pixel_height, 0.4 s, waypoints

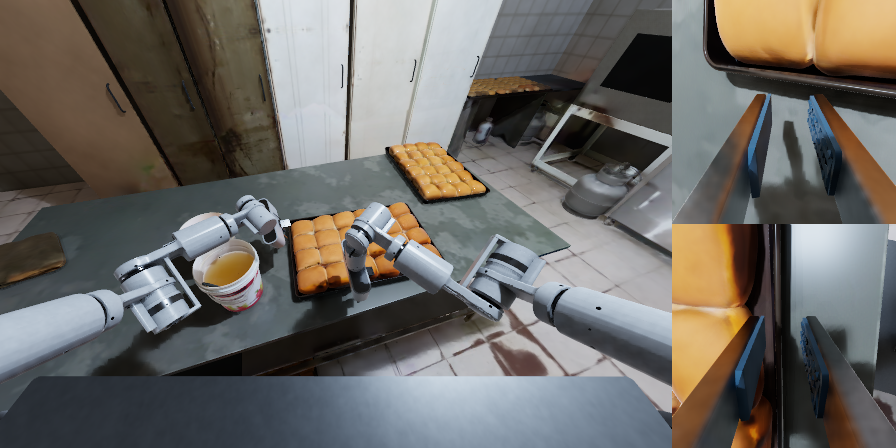R 65 687 399, 6 97 22, 21 21 -96, 21. L -211 687 625, 11 88 46, 33 41 -85, 22. Base. Camera 752, 0 71 71, 100 0 0

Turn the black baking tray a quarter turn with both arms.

R355282087500500500501 L282231084500500500501 B500500500
